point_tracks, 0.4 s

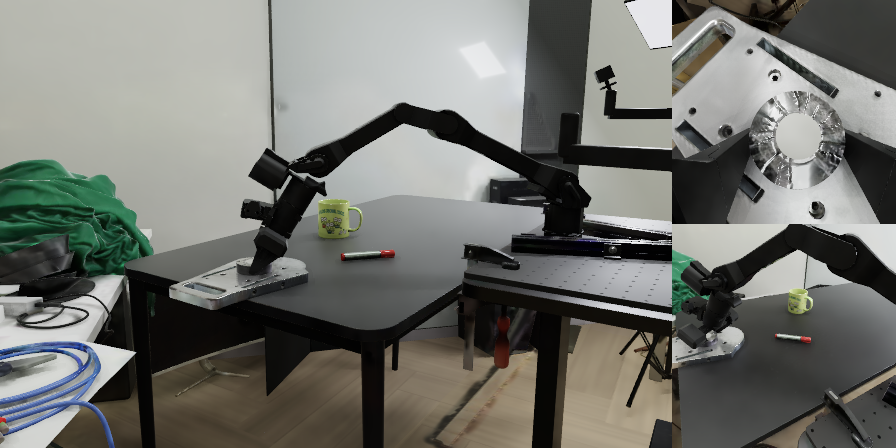R -160 81 1105, -53 84 14, -4 -20 98, 68. Camera 335, 0 -98 -20
0: (287.1, 214.1, 1.087)
1: (253.9, 270.4, 1.061)
2: (258.3, 258.6, 1.148)

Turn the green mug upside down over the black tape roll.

0: (286.7, 213.6, 1.088)
1: (253.1, 271.0, 1.055)
2: (258.0, 257.1, 1.156)
